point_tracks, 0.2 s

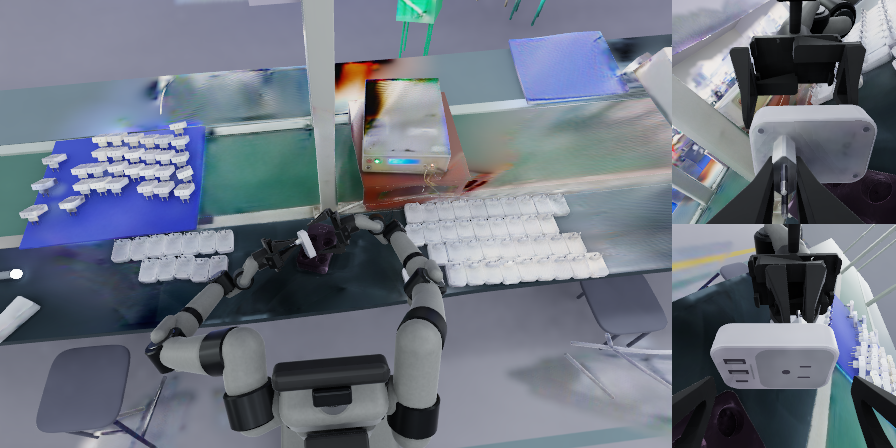R -61 43 1235, -92 37 11, -38 -90 -21, 90. L -124 57 1226, 87 -43 25, 38 90 22, 14. Camera 1255, -2 -54 -84
0: (352.2, 223.7, 1.221)
1: (323.0, 253.7, 1.246)
2: (309.1, 221.8, 1.223)
10: (259.7, 260.2, 1.196)
11: (297.7, 247.4, 1.230)
12: (293.4, 237.7, 1.222)

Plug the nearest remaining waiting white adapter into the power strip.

0: (352.2, 223.7, 1.221)
1: (323.0, 253.6, 1.246)
2: (309.1, 221.9, 1.223)
10: (259.6, 259.1, 1.196)
11: (296.7, 244.3, 1.228)
12: (294.1, 238.6, 1.224)
